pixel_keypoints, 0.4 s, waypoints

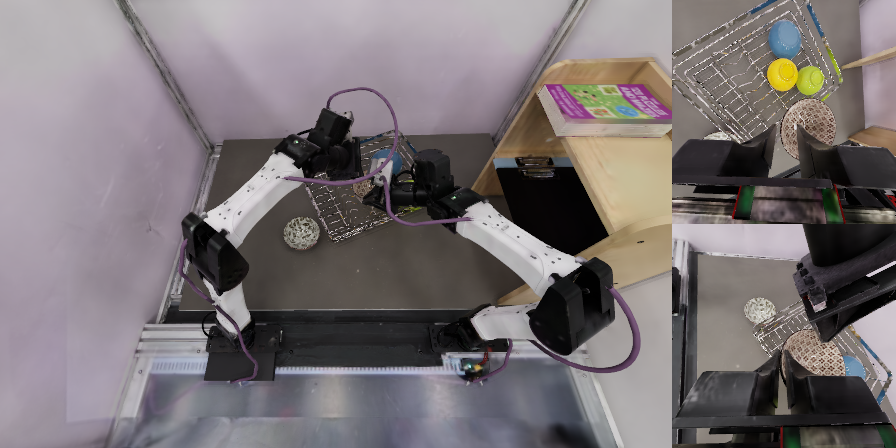R 77 -64 740, -86 -6 50, 22 -94 27, 8. L 50 -137 767, 44 -17 88, 89 1 -45, 31. Camera 854, -4 -49 -87

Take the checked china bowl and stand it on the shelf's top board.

R576461491528465491530454487 L496424492526424493506426497
